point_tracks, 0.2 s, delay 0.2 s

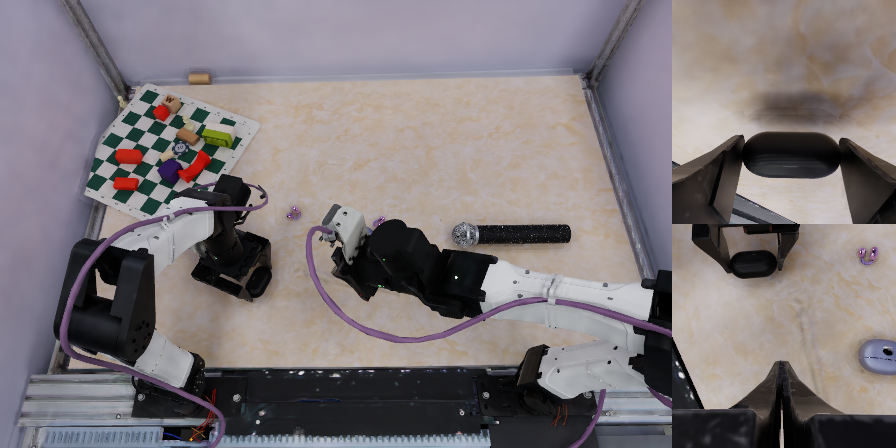R 2 79 860, -74 -10 66, 48 -77 42, 0. L -160 111 1002, 6 51 86, 43 -79 44, 69. Camera 960, -4 -47 -88
0: (395.2, 283.2, 0.781)
1: (334.1, 275.4, 0.856)
2: (339.7, 265.8, 0.864)
10: (241.2, 251.8, 0.899)
11: (265.8, 261.6, 1.022)
12: (243.4, 299.4, 0.983)

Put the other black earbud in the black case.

0: (395.2, 283.2, 0.781)
1: (334.0, 275.4, 0.856)
2: (339.7, 265.9, 0.864)
10: (243.3, 250.9, 0.914)
11: (260.6, 266.8, 1.030)
12: (249.0, 287.0, 1.009)
